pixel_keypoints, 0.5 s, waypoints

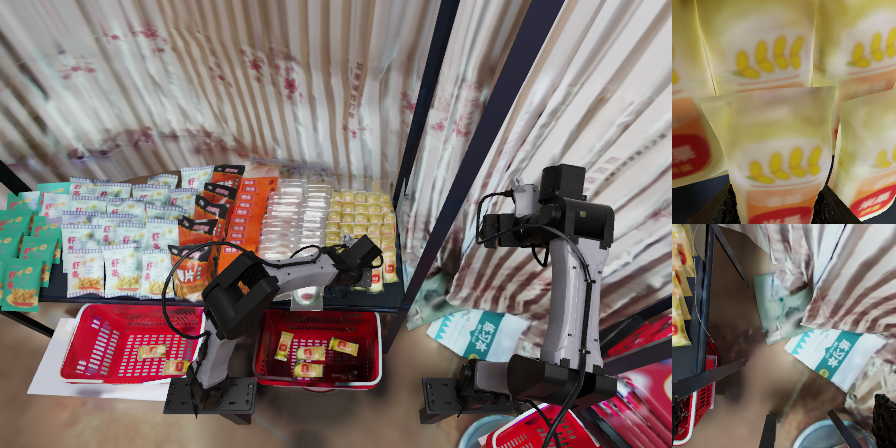R 365 22 796, -4 11 99, 100 1 3, 94. L 64 146 1035, 25 19 95, 96 2 -26, 33. Camera 1415, 2 -56 -83

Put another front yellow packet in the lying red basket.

R698507500639515500693515500 L511572421529578431512577429
